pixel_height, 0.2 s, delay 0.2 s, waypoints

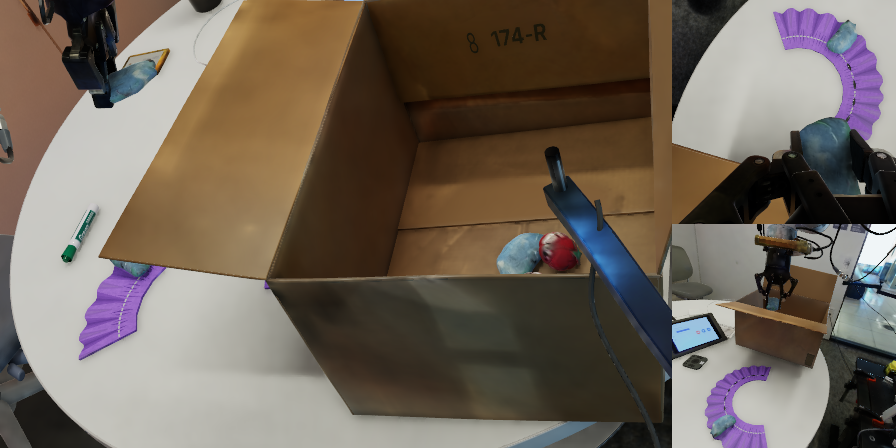R -470 489 811, -33 94 -3, 1 3 100, 38. Camera 871, -26 67 69, 93 36 0

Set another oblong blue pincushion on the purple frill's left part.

R089107363503508502462
